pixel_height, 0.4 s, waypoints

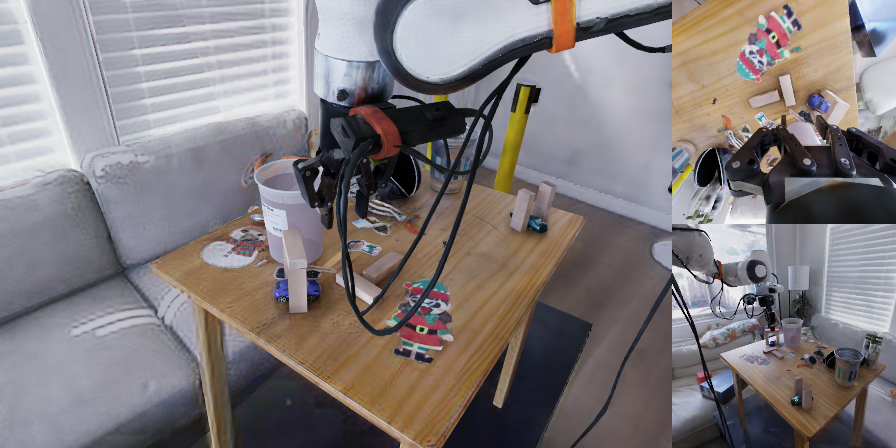R 15 307 526, -3 99 11, -87 2 -49, 51. Camera 434, 1 52 85, 100 -1 0

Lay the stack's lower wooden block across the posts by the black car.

R377266062488470494499
